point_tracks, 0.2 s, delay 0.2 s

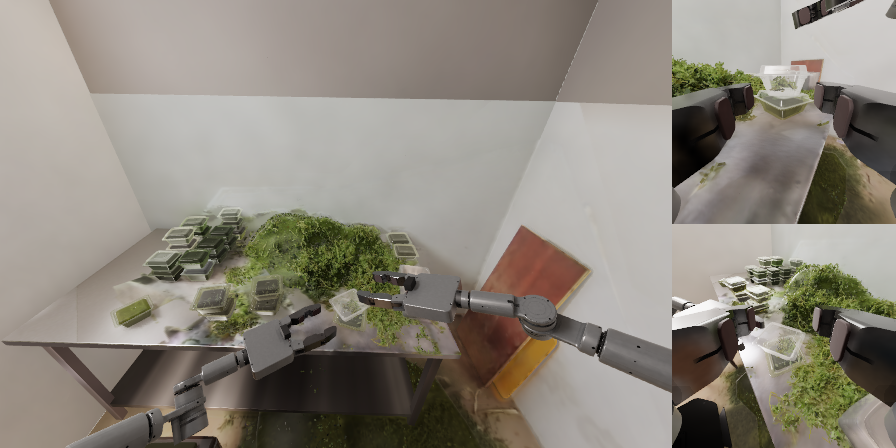R 116 219 805, -76 5 65, 58 -39 72, 100. L -39 358 857, 85 -21 49, 53 44 -73, 101. Base. Camera 817, 2 -87 -49
0: (401.2, 290.7, 0.727)
1: (360.4, 296.5, 0.762)
2: (376.7, 276.7, 0.848)
10: (295.8, 333.6, 0.798)
11: (334.1, 332.0, 0.813)
12: (318.1, 308.0, 0.901)
base: (0.000, 0.000, 0.000)

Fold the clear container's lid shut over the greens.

done
